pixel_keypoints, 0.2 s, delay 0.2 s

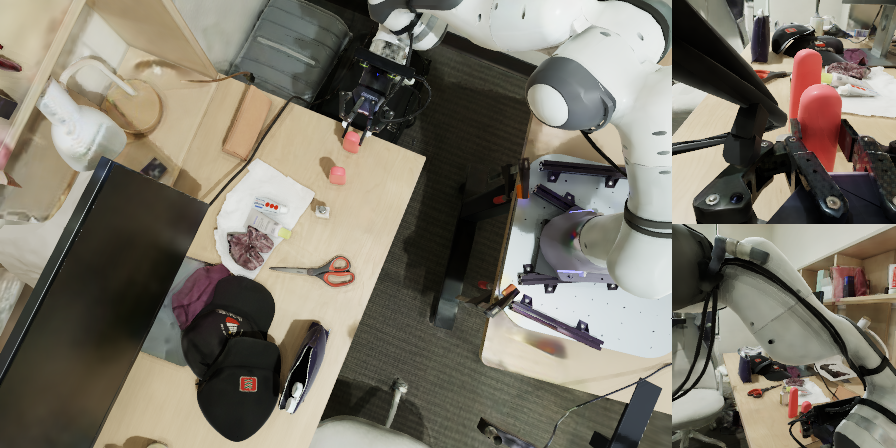R 40 -203 961, -38 92 9, -92 -38 3, 38. Camera 1006, 0 -8 -100

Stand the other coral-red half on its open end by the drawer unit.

R537298497533380497502361499
